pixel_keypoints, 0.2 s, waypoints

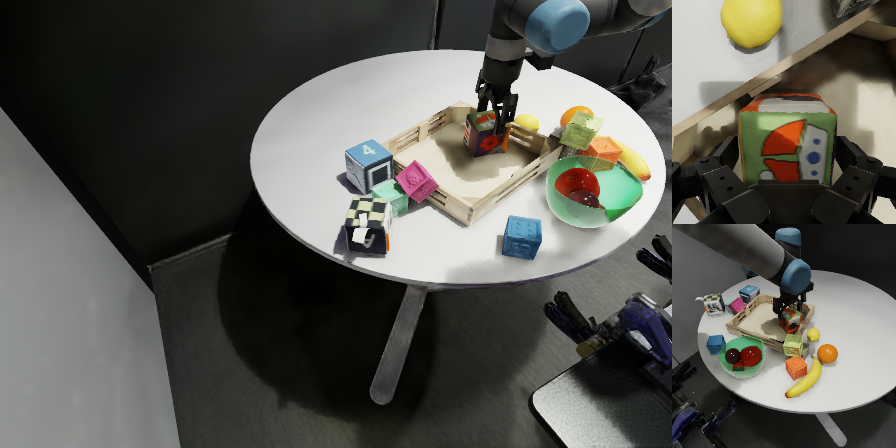R 351 -234 853, 10 69 72, 13 71 -69, 85. Camera 561, -10 -69 -72

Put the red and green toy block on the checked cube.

R663279508641336510662375505
